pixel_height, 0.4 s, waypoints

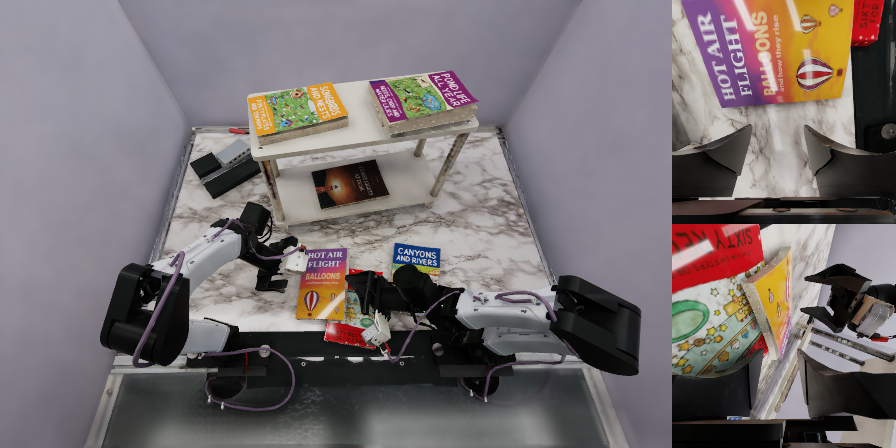R 53 780 259, -85 50 15, -49 -87 8, 56. L -128 808 296, 64 76 -11, -15 -1 -99, 80. Camera 851, 0 87 49, 100 0 0

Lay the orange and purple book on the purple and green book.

R357287064499499498501 L288276043499501498500
